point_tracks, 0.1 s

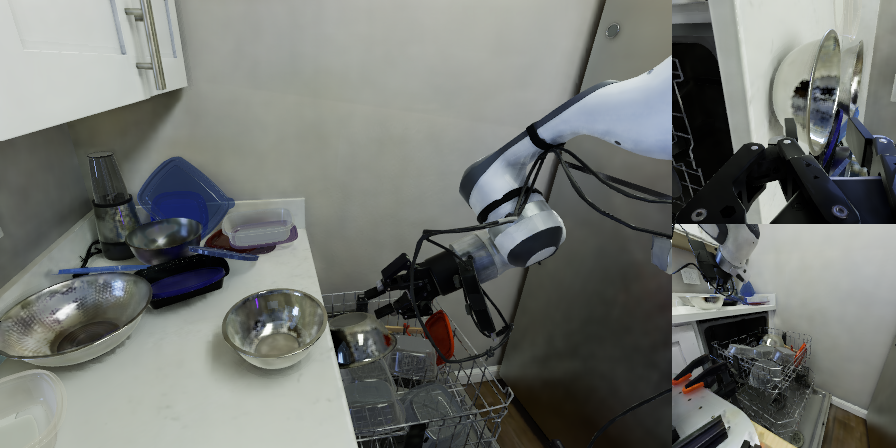R 75 150 659, -90 43 9, -43 -80 -41, 44. Camera 531, 1 -91 -42
0: (435.0, 277.1, 0.648)
1: (382.4, 315.7, 0.672)
2: (369.3, 291.4, 0.646)

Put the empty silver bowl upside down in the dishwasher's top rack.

0: (430.2, 274.6, 0.654)
1: (377.6, 312.1, 0.679)
2: (365.0, 287.9, 0.652)
